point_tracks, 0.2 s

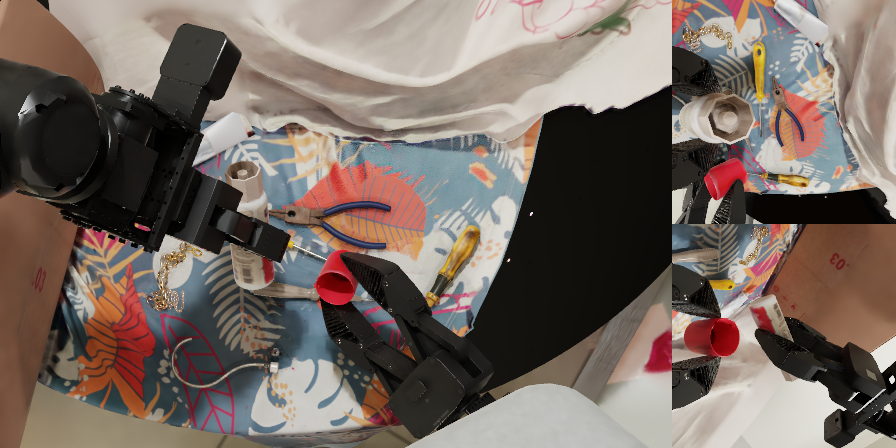R 3 48 983, -65 -71 26, 49 -66 -57, 36. L -74 15 975, 36 22 90, 86 29 -42, 37. Camera 1088, 0 -25 -97
0: (427.0, 372.2, 0.951)
1: (324.8, 294.5, 0.999)
2: (354.6, 256.0, 0.967)
10: (192.6, 210.3, 0.866)
11: (282.0, 250.2, 0.963)
12: (230.5, 231.6, 0.987)

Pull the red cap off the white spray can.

0: (425.6, 389.6, 0.951)
1: (323.9, 315.2, 1.001)
2: (348.9, 280.7, 0.982)
10: (197.4, 209.9, 0.880)
11: (275.6, 227.2, 0.986)
12: (232.6, 214.7, 1.001)
